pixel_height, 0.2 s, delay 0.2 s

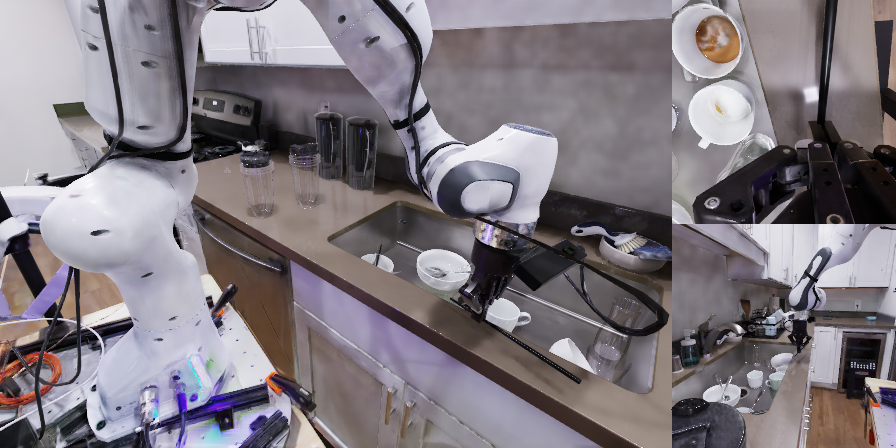R 264 443 464, -2 100 -1, -84 -2 -54, 5. Camera 480, -1 47 88, 100 1 0

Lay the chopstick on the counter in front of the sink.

R474319024501497498495
